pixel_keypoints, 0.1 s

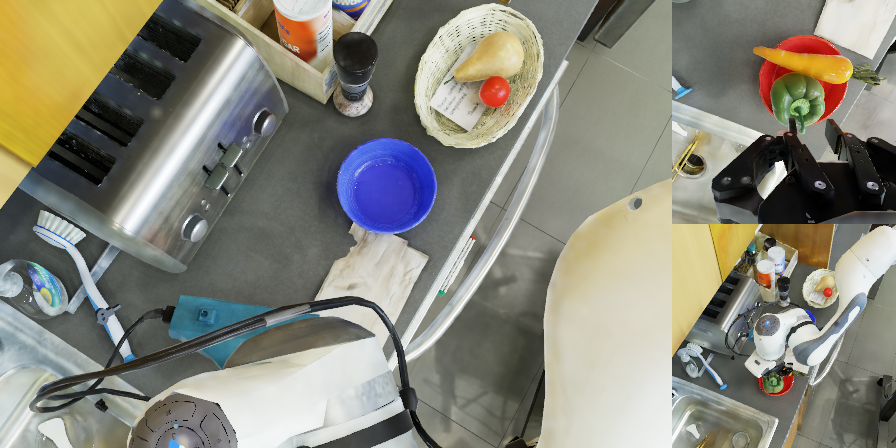R -81 207 681, 2 22 98, 99 15 -6, 38. Camera 843, 0 -22 -98

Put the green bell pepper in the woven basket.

R414783546403761537454775539
